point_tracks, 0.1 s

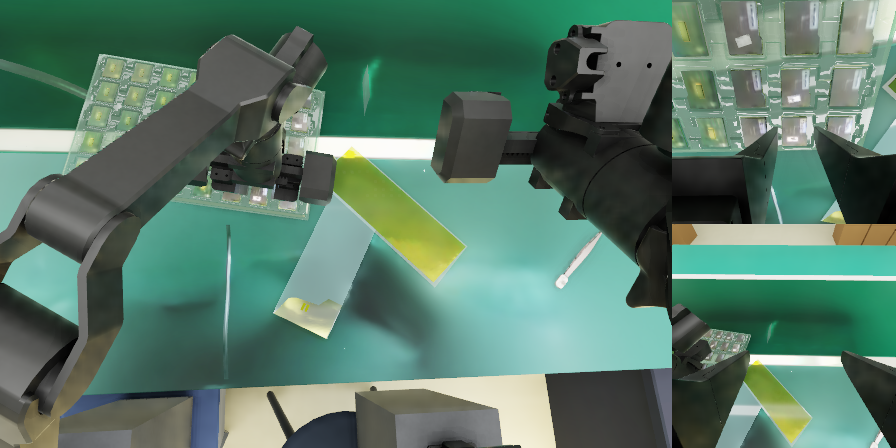R 158 -100 381, -12 -56 82, 99 -2 14, 85. L -104 -44 597, -13 31 94, 98 15 9, 33. Camera 590, 12 -27 -95
0: (603.5, 172.0, 0.283)
1: (459.8, 107.7, 0.374)
2: (572.3, 110.0, 0.389)
10: (255.8, 150.7, 0.483)
11: (278.8, 194.6, 0.599)
12: (240.2, 188.6, 0.594)

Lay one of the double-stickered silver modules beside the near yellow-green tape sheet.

0: (603.6, 172.4, 0.283)
1: (459.8, 107.7, 0.374)
2: (572.4, 109.9, 0.388)
10: (255.3, 151.9, 0.486)
11: (273.0, 194.5, 0.601)
12: (245.5, 190.3, 0.598)
